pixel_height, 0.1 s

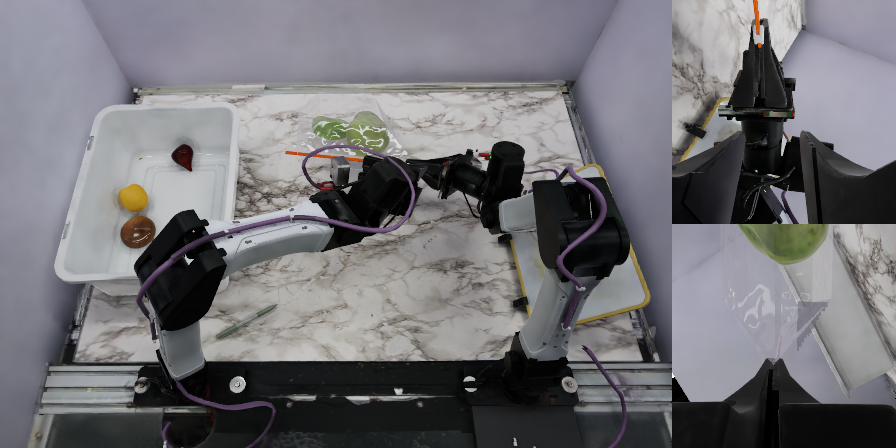R 147 824 610, -77 19 61, -16 87 -47, 2. L 133 763 530, 37 48 80, 10 -87 48, 43. Camera 970, -1 87 50, 100 2 0

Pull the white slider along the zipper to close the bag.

R412167151500492503498 L393182196499487508501
